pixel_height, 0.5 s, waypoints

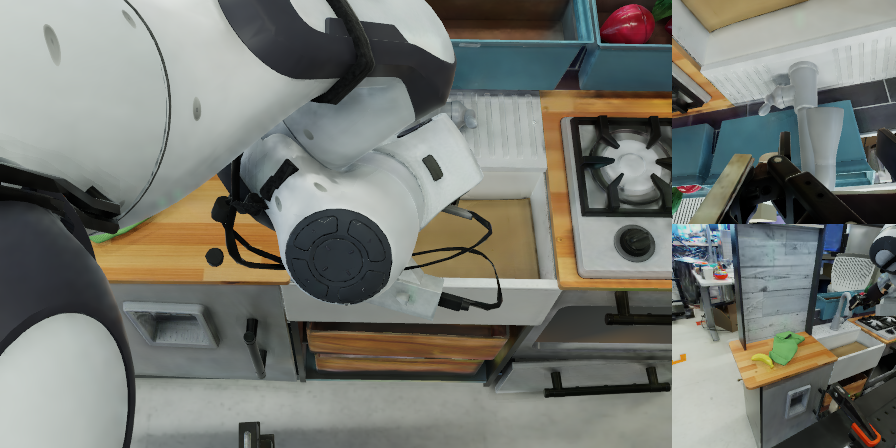R 65 741 414, 19 74 64, -96 0 28, 63. Camera 922, 0 91 41, 100 0 0

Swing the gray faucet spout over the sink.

R409137147500500500501
